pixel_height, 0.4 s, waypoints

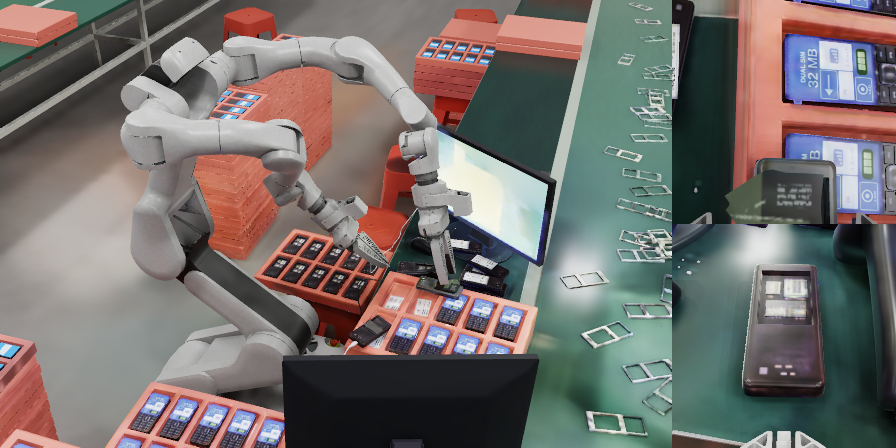R 130 1247 1633, 72 68 -14, -18 -1 -98, 7. L 278 1139 1445, 23 91 -34, -38 -24 -89, 62. Camera 1266, 0 56 83, 100 0 0

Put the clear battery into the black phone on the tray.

R382262019500500500493 L440264150499500499501
